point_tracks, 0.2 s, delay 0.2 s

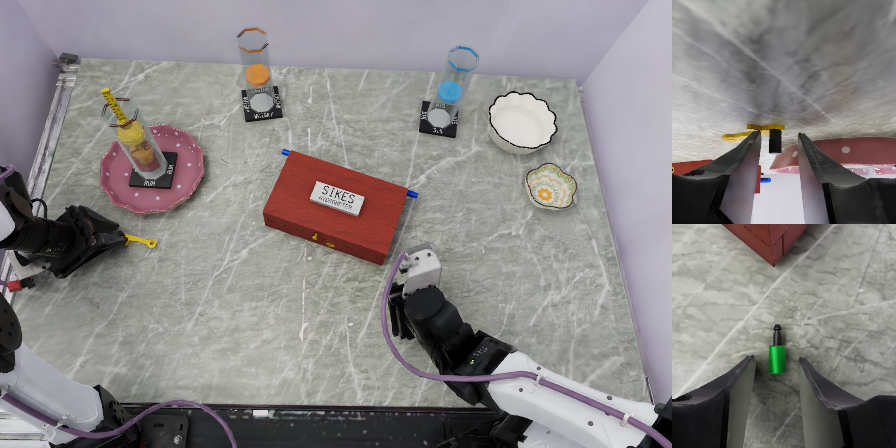R 114 135 855, -29 -41 86, 94 -30 17, 33. L -404 21 878, 24 19 95, -58 -76 30, 29. Camera 851, 5 -40 -92
0: (431.9, 343.0, 0.751)
1: (386.9, 305.3, 0.850)
2: (414.1, 295.7, 0.859)
10: (62.1, 223.1, 0.763)
11: (107.5, 225.5, 0.885)
12: (119.5, 246.1, 0.870)

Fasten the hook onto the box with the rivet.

0: (431.7, 342.9, 0.751)
1: (388.2, 304.8, 0.851)
2: (412.8, 296.2, 0.859)
10: (62.9, 222.8, 0.764)
11: (108.8, 226.0, 0.884)
12: (119.7, 244.9, 0.871)
